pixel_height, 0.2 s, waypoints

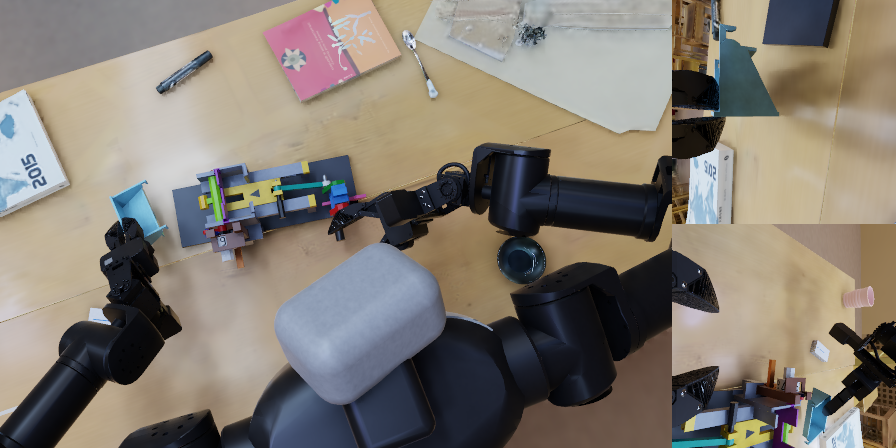R 4 1244 160, -74 61 -28, -35 0 94, 55. L -393 1317 215, -33 71 62, -88 1 -48, 4. Camera 1403, 0 99 16, 100 0 0

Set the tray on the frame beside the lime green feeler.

R338248159500500500500 L135220077511511505496
